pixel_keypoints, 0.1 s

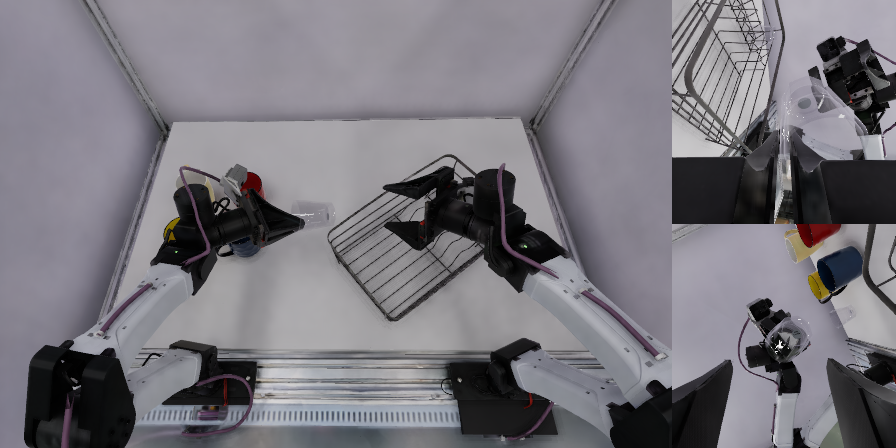R 104 -33 691, -71 -33 62, 9 83 54, 76. L -76 -4 728, 87 -32 37, 21 -44 -87, 7. Camera 858, -3 -50 -86

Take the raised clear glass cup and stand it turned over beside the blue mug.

R626501511572448561580520532 L382542486442518525440525513
